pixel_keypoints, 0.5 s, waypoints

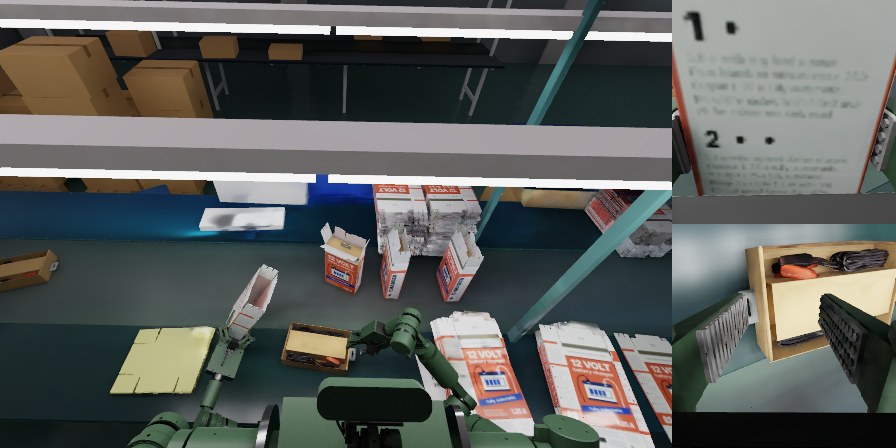R 71 453 1118, -42 55 72, -88 -43 -18, 50. L -348 347 1149, 14 -68 72, 88 42 23, 68. Camera 1292, 1 -69 -72

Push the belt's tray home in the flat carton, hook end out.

R521675511525697506503690517 L383709530400668538388655512
